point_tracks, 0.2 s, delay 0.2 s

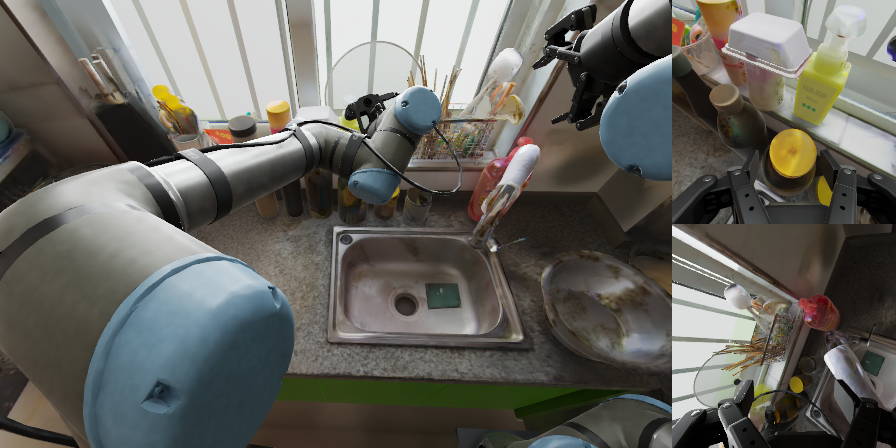R 339 -209 481, 4 -1 100, 33 95 -1, 87. L 51 -168 774, -26 3 96, 87 -42 25, 69. Camera 747, -2 -62 -79
0: (614.2, 50.7, 0.361)
1: (536.6, 61.9, 0.481)
2: (558.8, 125.1, 0.480)
10: (373.5, 146.0, 0.658)
11: (370.3, 152.6, 0.785)
12: (340.5, 165.3, 0.763)

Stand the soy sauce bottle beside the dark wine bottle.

0: (614.3, 50.9, 0.361)
1: (536.7, 61.8, 0.481)
2: (558.9, 125.2, 0.480)
10: (372.8, 162.3, 0.584)
11: (377.4, 152.9, 0.704)
12: (335.2, 169.4, 0.693)
